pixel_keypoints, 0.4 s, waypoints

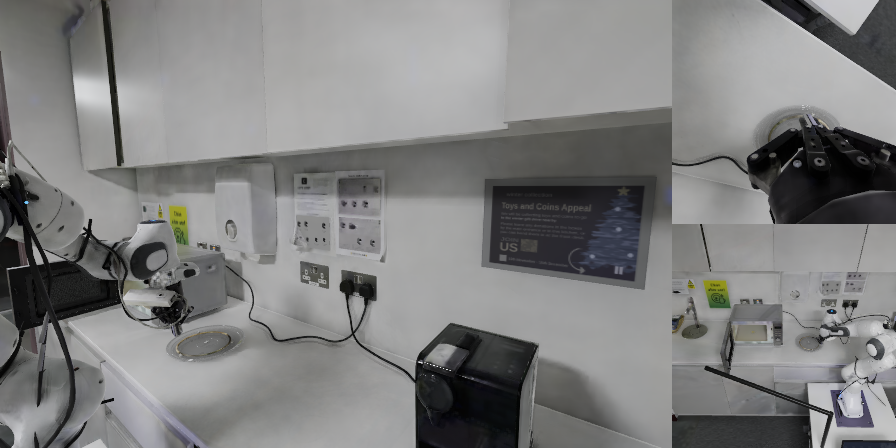R -469 318 980, 5 95 29, -99 0 17, 0. Camera 555, -1 -99 -13

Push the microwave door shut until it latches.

R329608474340663474334663474
